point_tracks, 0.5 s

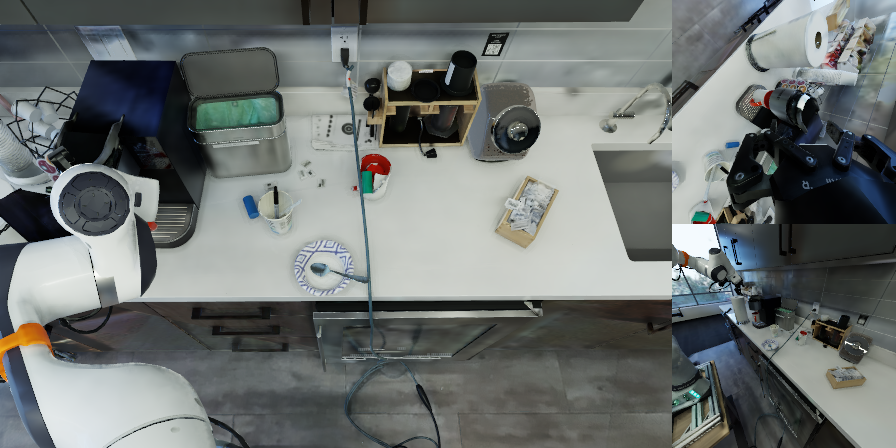R -434 -64 757, -50 -12 86, -50 -77 -40, 88. Camera 1061, 0 -45 -89
0: (90.5, 191.2, 0.654)
1: (111.2, 211.3, 0.779)
2: (66.3, 162.3, 0.735)

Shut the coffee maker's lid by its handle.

done
